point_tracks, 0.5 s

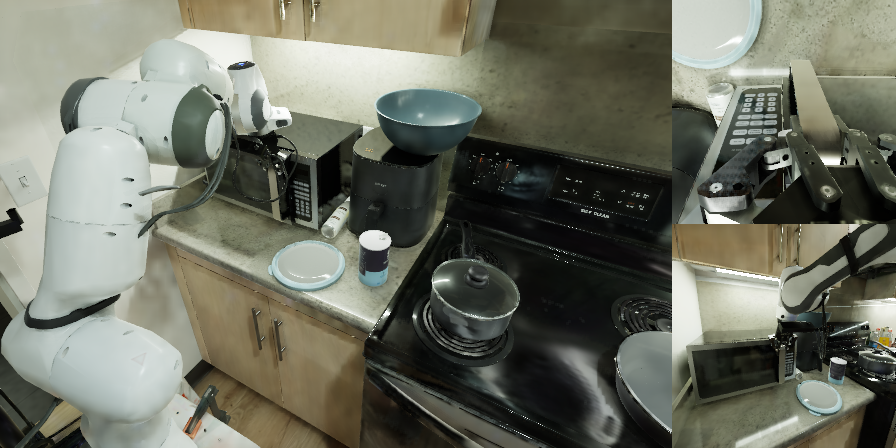R -186 -150 1161, 12 67 73, -86 -29 41, 32. Camera 771, 0 -82 -58
0: (264.8, 142.3, 1.073)
1: (281.8, 177.0, 1.151)
2: (268.3, 172.9, 1.172)

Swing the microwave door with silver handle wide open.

0: (234.7, 149.1, 1.024)
1: (249.7, 185.9, 1.098)
2: (245.9, 183.5, 1.110)
